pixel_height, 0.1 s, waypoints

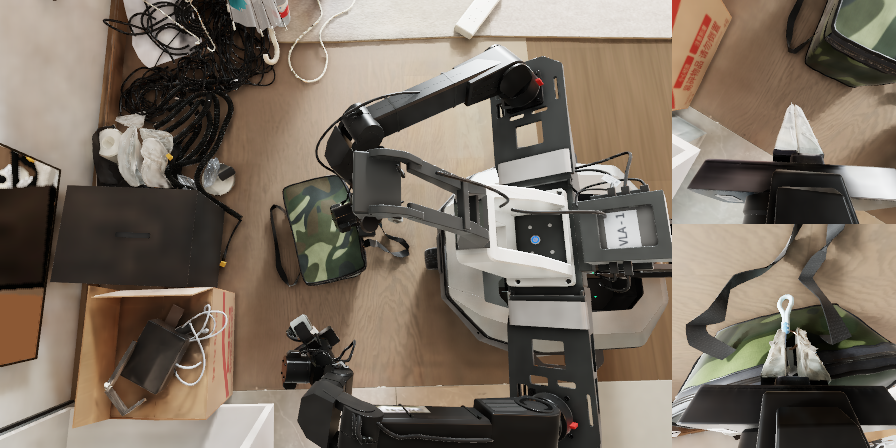R 83 1085 191, 0 99 -15, 5 -15 -99, 11. L -64 1003 -96, -25 87 42, 83 -2 55, 0. Camera 1193, 0 98 18, 100 0 0

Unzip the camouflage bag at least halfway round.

R364228108501500500489 L322308154501525503500
